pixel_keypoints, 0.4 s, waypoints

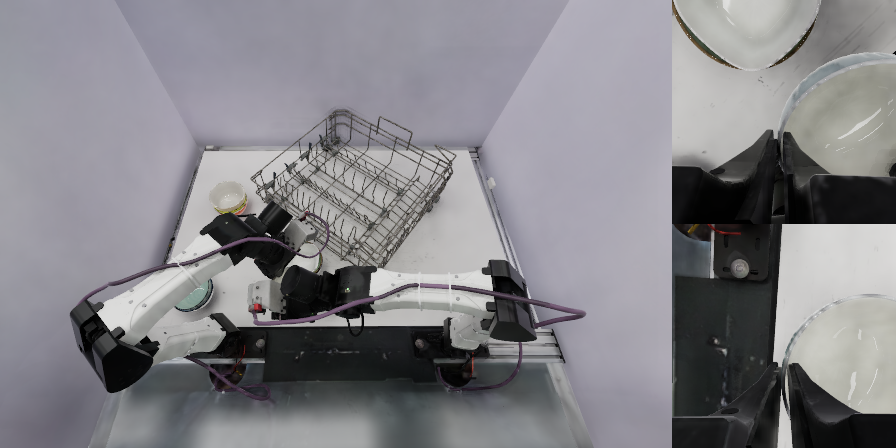R -112 210 674, -69 37 62, -7 -89 46, 4. L -144 122 729, 28 33 90, 66 62 -43, 4. Camera 853, 0 -51 -86

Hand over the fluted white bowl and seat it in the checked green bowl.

R487615500454645492454616507 L420555500446573503442566498
